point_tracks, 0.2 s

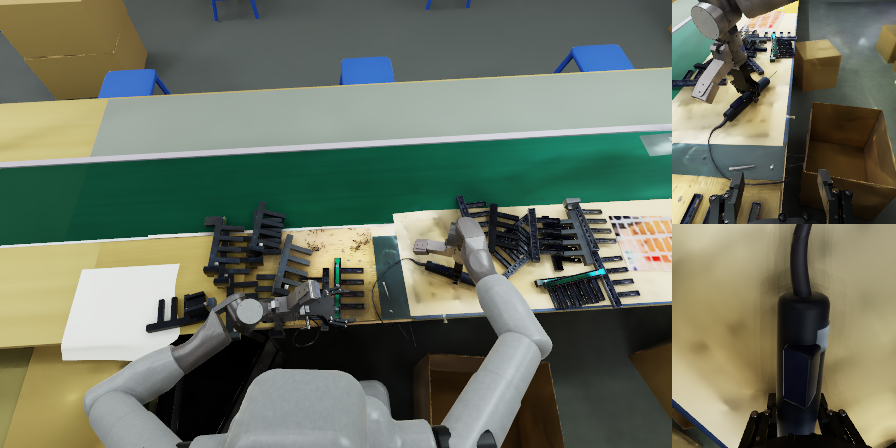R 397 170 1251, 19 54 82, 38 -81 45, 36. L 31 214 999, 93 3 38, 17 87 -47, 70. Camera 1203, -2 -48 -87
0: (460.2, 258.9, 1.152)
1: (455.5, 283.4, 1.238)
2: (459.5, 268.6, 1.263)
10: (303.7, 308.7, 0.954)
11: (350.9, 323.1, 0.978)
12: (344.7, 289.9, 1.020)

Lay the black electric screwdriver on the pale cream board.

0: (460.3, 259.3, 1.154)
1: (457.1, 279.1, 1.247)
2: (458.5, 273.7, 1.256)
10: (303.7, 308.8, 0.954)
11: (350.9, 323.2, 0.978)
12: (344.6, 289.8, 1.020)
